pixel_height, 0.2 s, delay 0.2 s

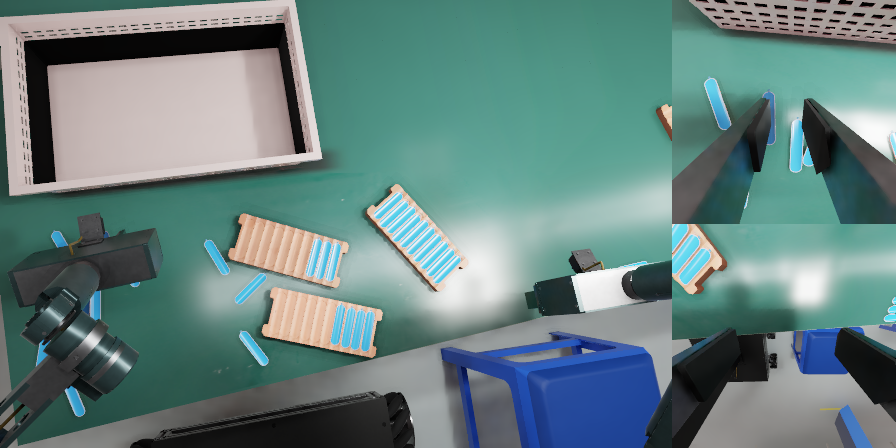R 428 681 43, 2 100 -2, 99 -2 15, 80. L -213 751 117, -9 91 39, 97 -1 24, 25. Camera 797, 14 97 20, 99 -15 0

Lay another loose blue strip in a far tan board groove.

R561296116 L104244025503498501498
